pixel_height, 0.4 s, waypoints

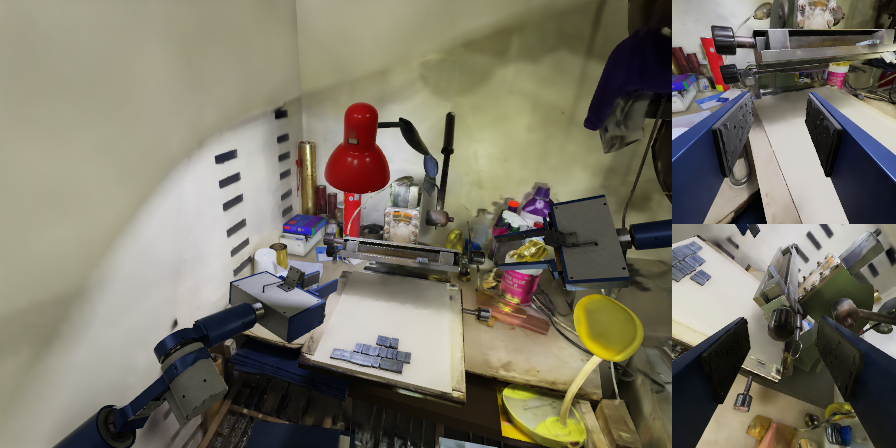R 334 313 555, -80 40 44, 11 -64 76, 51. L -26 380 551, 61 20 77, 79 0 -62, 40. Base. Camera 608, 0 41 91, 100 0 0

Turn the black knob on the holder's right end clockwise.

R505257278525475518501 L324282227500500499499 B500500501
